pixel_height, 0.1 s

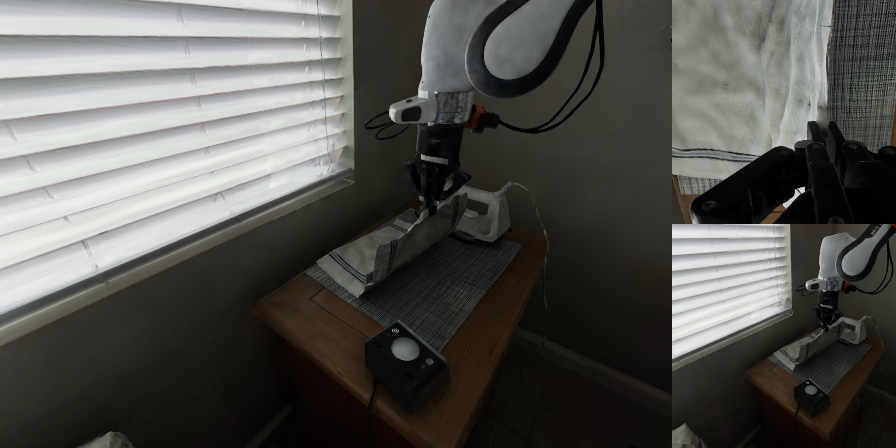R 175 268 532, 0 100 1, 69 1 -72, 9. Camera 434, -2 49 87, 100 4 0

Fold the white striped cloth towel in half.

R408200168499500500491
